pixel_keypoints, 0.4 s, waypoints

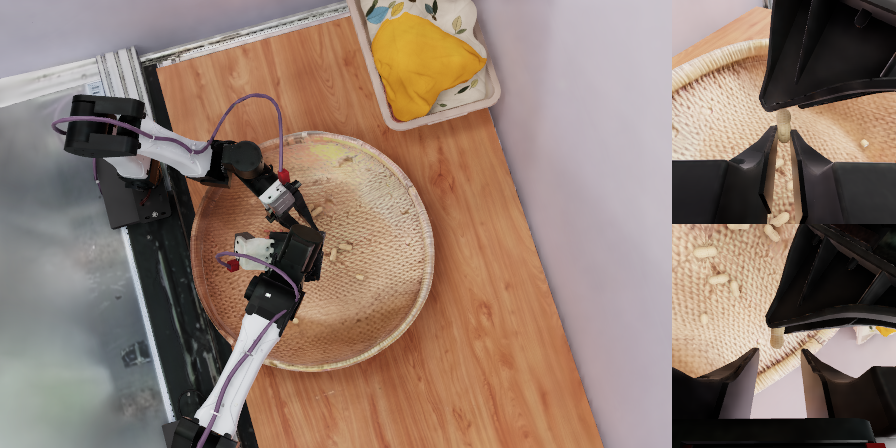R -37 39 1304, 6 -37 93, 9 -92 -37, 36. L -44 20 1329, 71 70 -9, -71 69 -13, 12. Camera 1493, 2 -16 -99

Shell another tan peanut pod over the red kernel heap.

R476568509481547508483508508 L435450500473522501482508500
